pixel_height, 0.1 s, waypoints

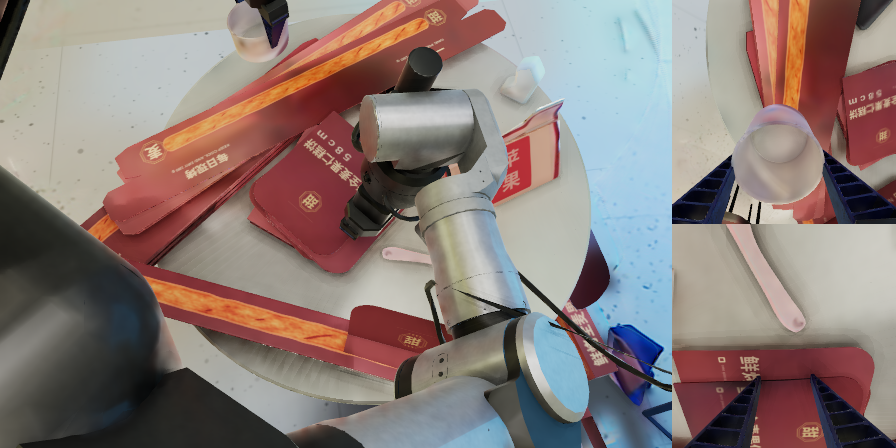R 41 737 352, -11 99 6, -64 -3 -77, 52. L -112 597 598, 6 100 4, 59 0 -81, 77. Camera 765, 0 90 43, 100 0 0

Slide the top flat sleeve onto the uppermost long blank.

R356220026500501499501 L259024168500500500498
